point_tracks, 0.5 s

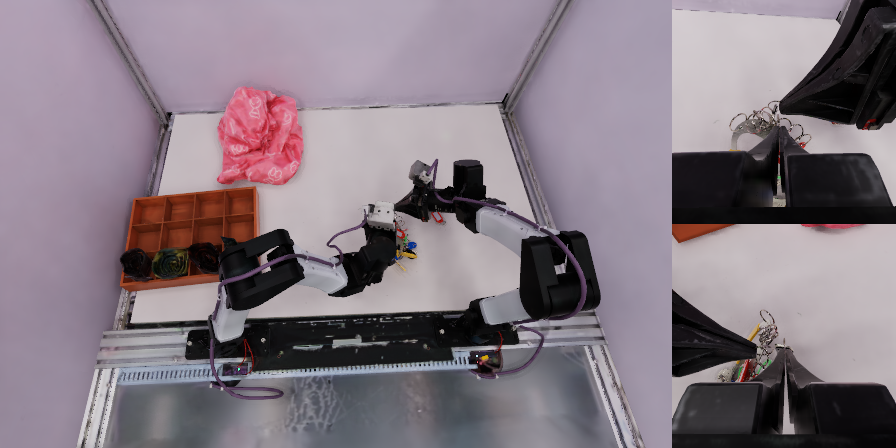R 160 -46 965, -90 -8 44, 30 -84 46, 3. L 138 -14 948, 30 -79 54, 94 14 -32, 2. Camera 947, 0 -47 -89
0: (445.0, 209.2, 0.913)
1: (396.7, 210.0, 0.960)
2: (398.7, 202.7, 0.970)
10: (378.7, 257.7, 0.883)
11: (394.2, 219.0, 0.944)
12: (385.8, 217.9, 0.951)

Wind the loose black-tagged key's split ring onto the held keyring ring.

0: (444.8, 211.9, 0.915)
1: (396.7, 212.2, 0.963)
2: (398.4, 205.9, 0.972)
10: (376.4, 261.4, 0.887)
11: (391.9, 223.9, 0.953)
12: (384.3, 222.4, 0.958)
